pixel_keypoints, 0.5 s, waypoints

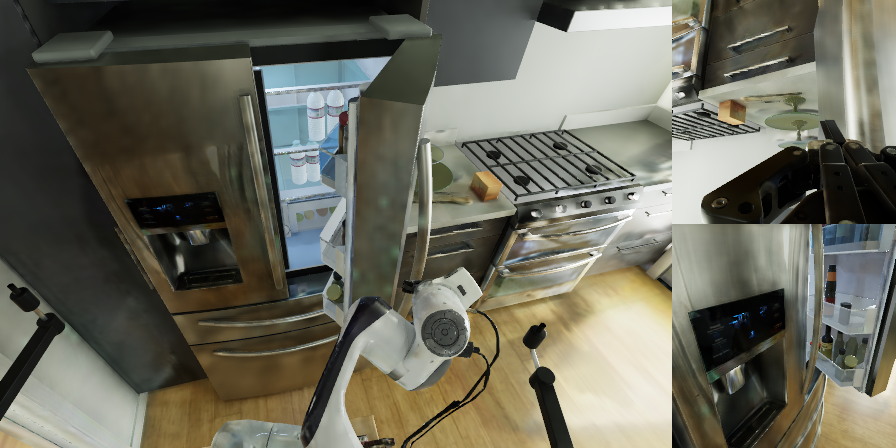R 228 148 844, 20 -5 98, -97 -18 19, 0. Camera 1097, 0 -73 -68

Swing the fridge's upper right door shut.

R570607514575589512563585513
